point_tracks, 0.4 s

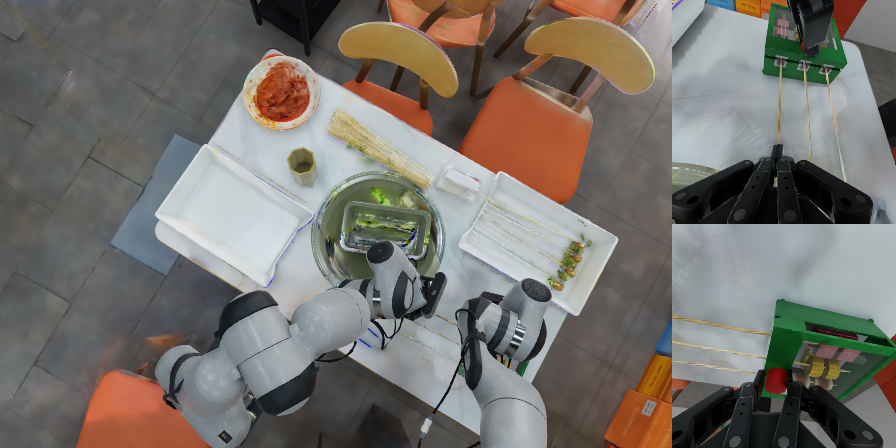R 403 358 1357, -11 60 79, 97 22 -3, 33. L 259 246 1410, 45 52 73, -44 84 -33, 2. Camera 1475, 0 -14 -99
0: (497.5, 334.6, 1.262)
1: (471.9, 350.8, 1.358)
2: (490.8, 355.3, 1.356)
10: (412.0, 292.0, 1.323)
11: (424.3, 312.8, 1.406)
12: (427.3, 305.9, 1.414)

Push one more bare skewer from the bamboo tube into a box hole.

0: (495.3, 335.7, 1.274)
1: (470.7, 351.9, 1.370)
2: (489.4, 356.0, 1.368)
10: (416.7, 294.1, 1.323)
11: (429.0, 314.5, 1.407)
12: (431.6, 308.2, 1.414)
